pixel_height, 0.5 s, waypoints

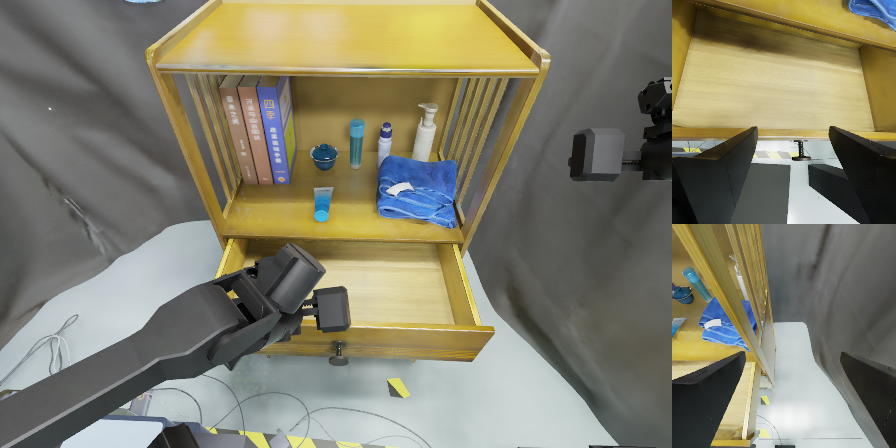R 385 271 378, 2 64 77, 100 0 -3, 86. L -59 493 273, 22 79 57, 97 -25 -3, 64. Camera 719, 0 72 69, 100 0 0

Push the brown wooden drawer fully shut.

R608163449 L302349135500500499500
